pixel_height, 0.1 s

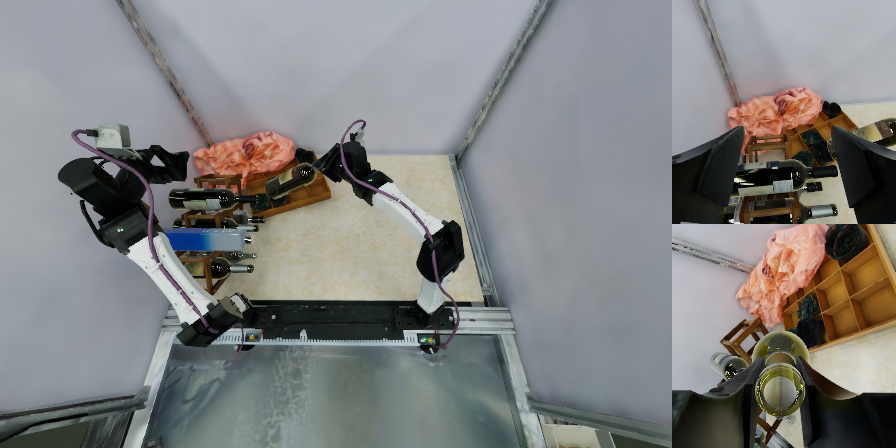R -67 668 584, -53 36 77, 60 80 4, 29. L -426 467 454, 10 0 99, 99 -1 -10, 86. Camera 973, -2 88 47, 100 2 0

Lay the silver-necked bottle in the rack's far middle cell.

R312165300493508526471 L166152506500500500501
